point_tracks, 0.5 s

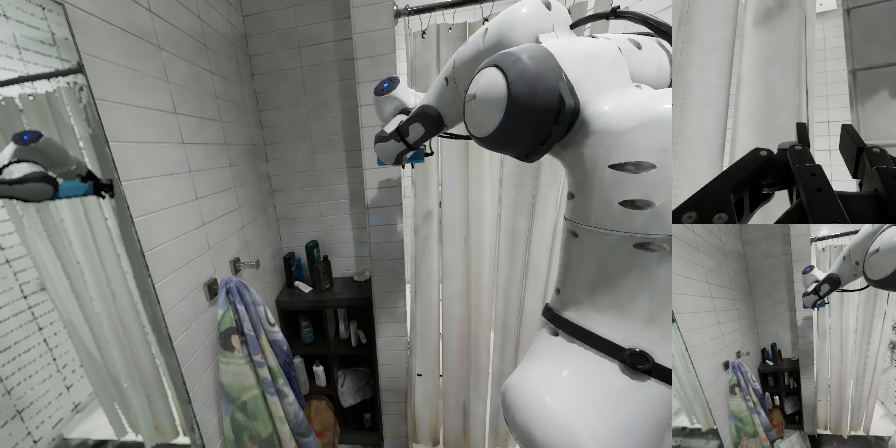R 252 -208 941, 39 38 84, -90 -3 43, 25. Camera 757, -11 -96 -26
0: (401.9, 142.9, 0.840)
1: (414.8, 164.1, 0.931)
2: (401.5, 165.0, 0.951)

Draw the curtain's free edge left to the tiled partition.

0: (401.4, 140.1, 0.811)
1: (415.4, 161.8, 0.902)
2: (401.8, 162.9, 0.922)
